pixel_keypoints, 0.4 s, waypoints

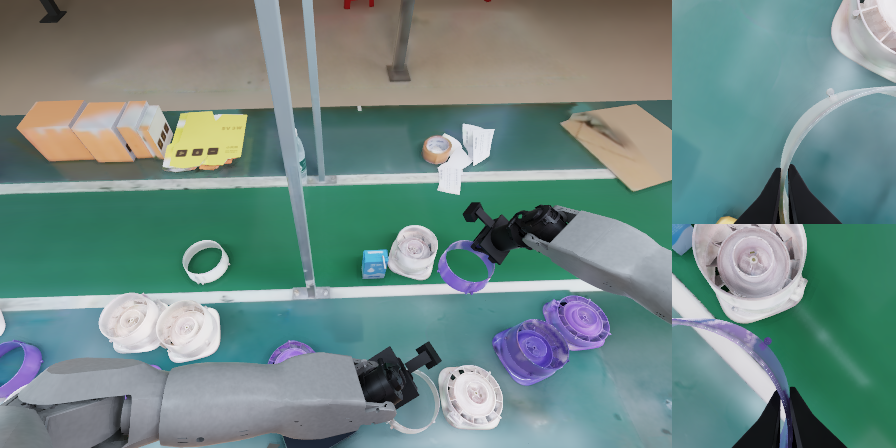R 355 56 843, -26 24 94, 65 -67 35, 6. L 135 330 736, 32 27 91, 49 77 -40, 5. Base. Head 0 55. Camera 907, 0 -58 -82

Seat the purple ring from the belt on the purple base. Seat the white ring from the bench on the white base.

R700531490659547494663539491 L568726480579720483574708480
